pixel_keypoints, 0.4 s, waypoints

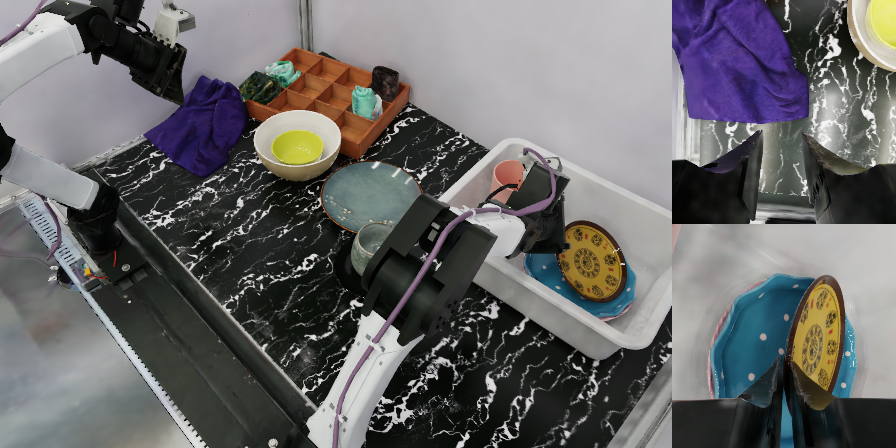R 398 33 940, 66 -1 75, 75 -5 -66, 4. L -320 -260 1044, 44 11 89, 76 49 -43, 30. Camera 823, 0 -65 -76

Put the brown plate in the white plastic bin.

R678555534683556544705557539 L292271500347311501333299499
